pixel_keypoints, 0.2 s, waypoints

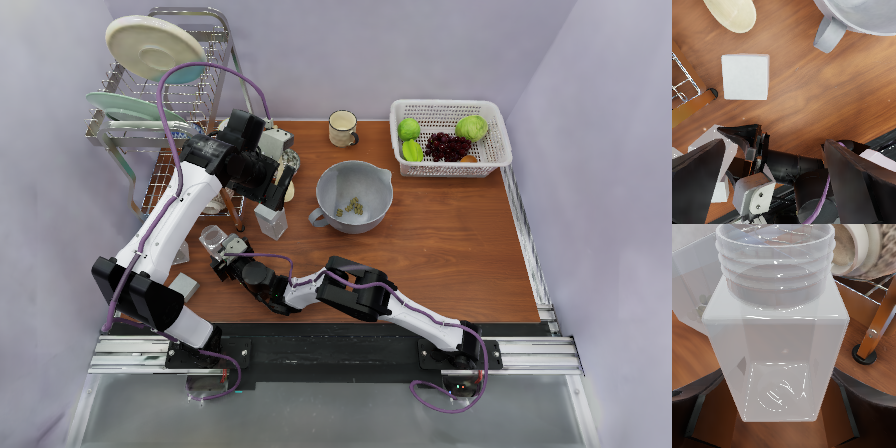R -310 72 1007, -73 -60 33, 68 -63 36, 57. L -161 -63 848, 25 8 97, 87 43 -26, 80. Camera 965, 1 -48 -88

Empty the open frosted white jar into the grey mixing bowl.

R414584512383544516393532500 L409442559451467552416439551
